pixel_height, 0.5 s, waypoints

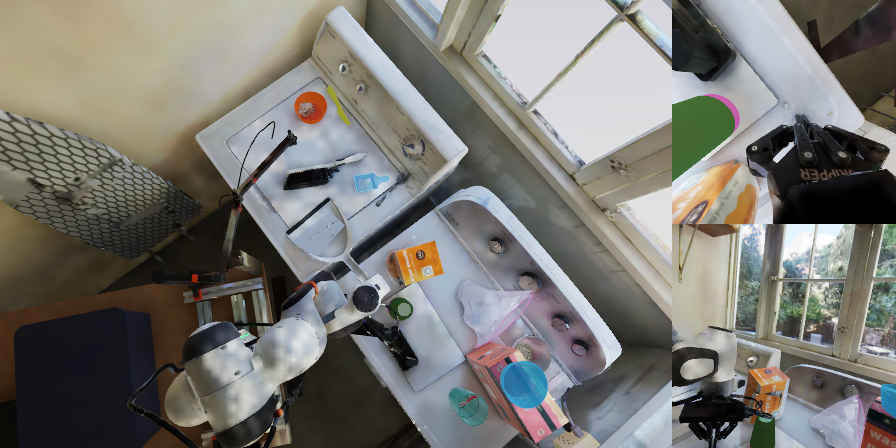R 80 1331 7, 0 100 0, -99 0 14, 4. Camera 1345, 1 98 20, 100 -1 0

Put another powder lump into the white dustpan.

R355292098500507500496
